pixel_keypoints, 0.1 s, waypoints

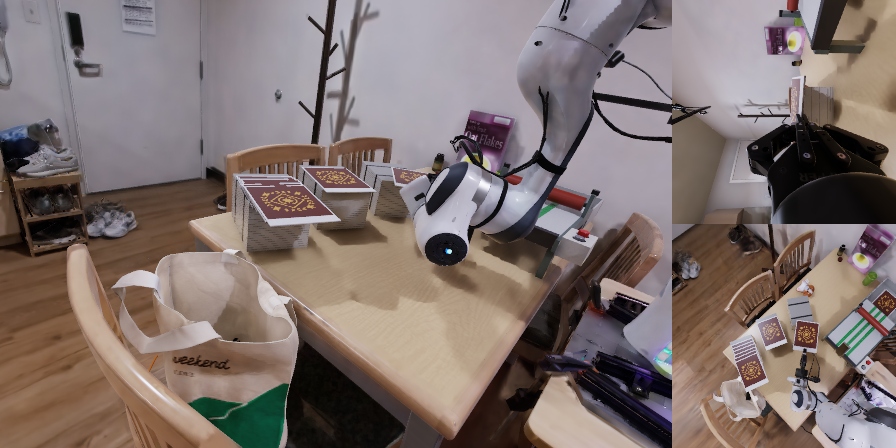R 227 -86 912, 12 -38 92, -15 91 40, 4. Camera 439, 15 -89 -42

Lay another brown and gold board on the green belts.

R619469499622443496620452493
